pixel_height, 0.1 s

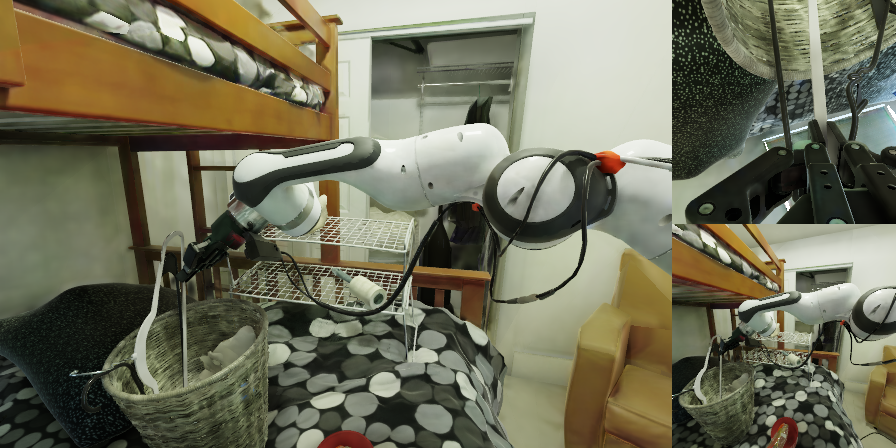R -320 253 649, -72 68 -13, -15 -34 -93, 9. Camera 590, 0 22 98, 100 0 0

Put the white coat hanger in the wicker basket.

R185275337500500500494
